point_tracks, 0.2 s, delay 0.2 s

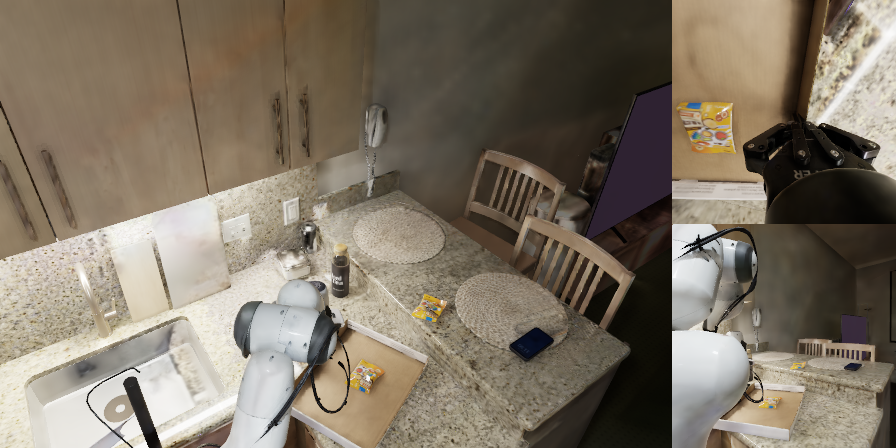R -61 458 1650, 1 80 59, -88 -27 38, 5. Camera 1354, 0 -82 -58
0: (316.7, 336.3, 1.579)
1: (321.1, 361.5, 1.646)
2: (314.7, 358.8, 1.655)

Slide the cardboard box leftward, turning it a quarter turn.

0: (303.0, 344.8, 1.551)
1: (307.2, 369.7, 1.618)
2: (301.3, 368.8, 1.621)
